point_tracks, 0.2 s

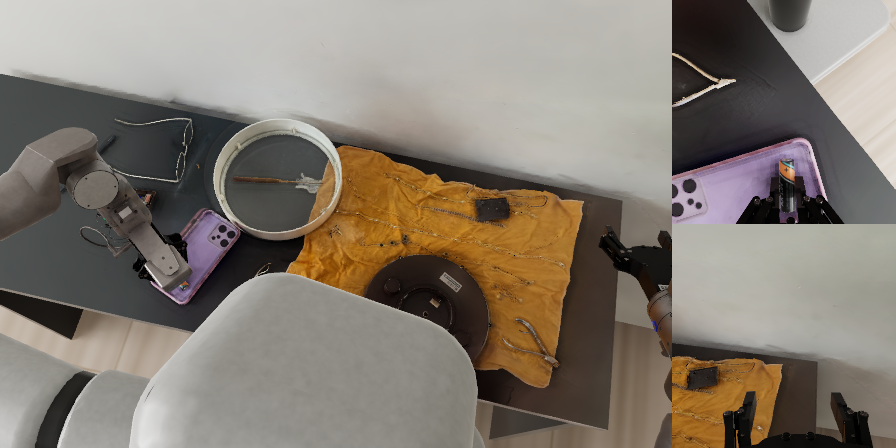R 427 18 899, 7 -56 83, 100 9 -3, 70. L -265 85 1045, 24 61 76, -76 60 -24, 13. Camera 1023, 0 -36 -93
0: (666.6, 291.1, 0.800)
1: (604.4, 233.9, 0.901)
2: (668.5, 239.4, 0.898)
10: (141.3, 232.1, 0.954)
11: (167.2, 281.7, 1.041)
12: (183.8, 269.2, 1.049)

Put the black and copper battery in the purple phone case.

0: (666.4, 291.1, 0.800)
1: (604.2, 233.9, 0.901)
2: (668.4, 239.4, 0.898)
10: (141.3, 232.1, 0.954)
11: (163.4, 284.5, 1.039)
12: (187.5, 266.4, 1.050)
